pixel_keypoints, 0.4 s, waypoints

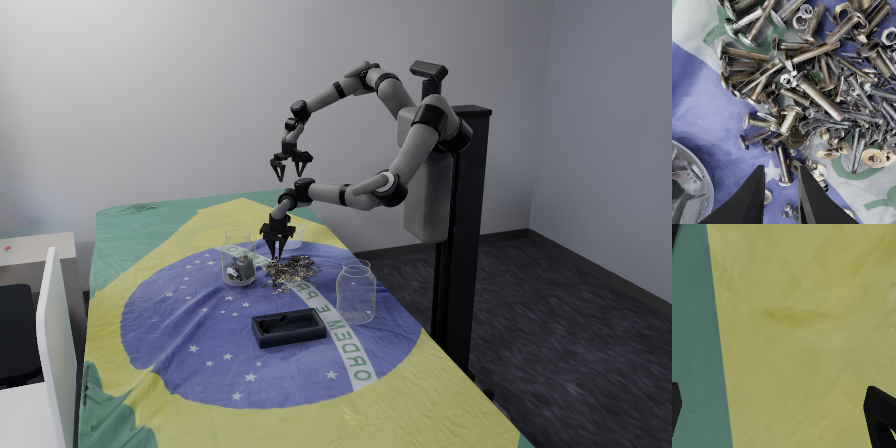R -172 -178 2330, 0 94 35, -71 25 -66, 89. L -184 97 1933, -8 93 37, 99 11 -8, 16. Camera 822, 0 -94 -34

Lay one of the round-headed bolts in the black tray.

R454383500465425500443434500 L439513473448568472433567472
